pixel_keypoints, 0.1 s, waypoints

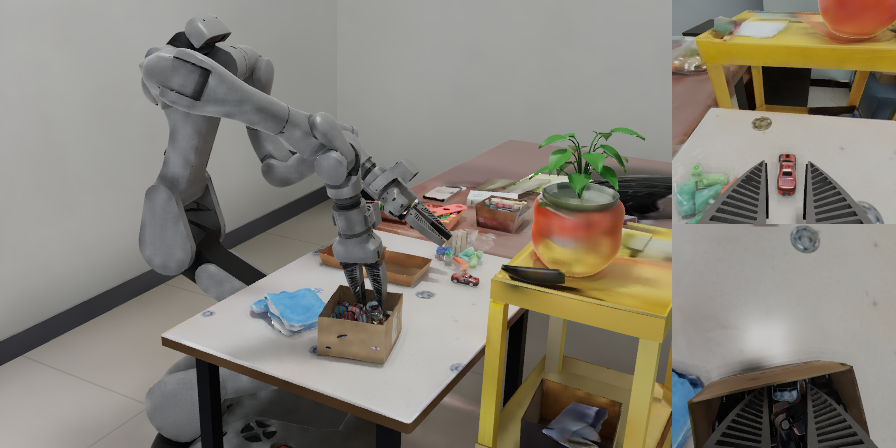R 78 167 1730, 22 87 43, 88 2 -47, 35. L 263 33 1975, 73 66 -16, -46 30 -83, 37. Camera 818, 0 -94 -34

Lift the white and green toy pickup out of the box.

R525544502526613501546615503 L570472500601526499610514502
